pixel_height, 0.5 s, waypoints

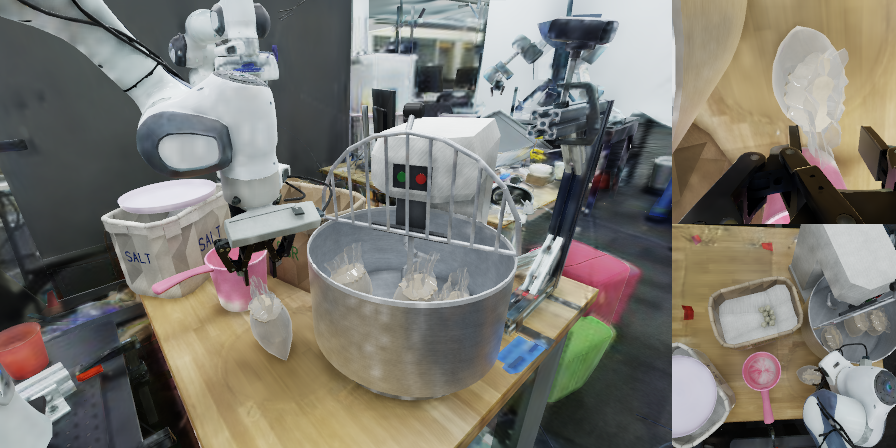R -156 330 527, -9 98 16, -88 0 -47, 47. Camera 508, -2 40 92, 100 4 0

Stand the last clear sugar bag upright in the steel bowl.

R263295133499500499501
